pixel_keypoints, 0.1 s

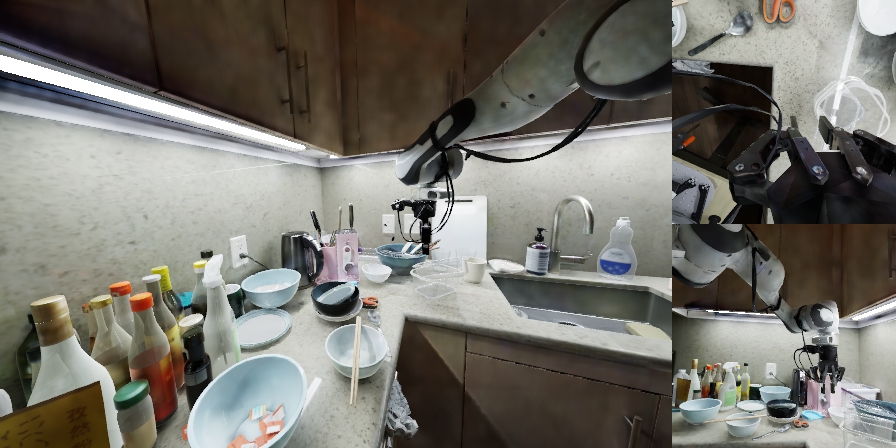R 304 87 721, 7 99 14, 34 -16 93, 35. Camera 572, -5 -99 -15

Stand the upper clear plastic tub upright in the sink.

R590487533592541526593534532
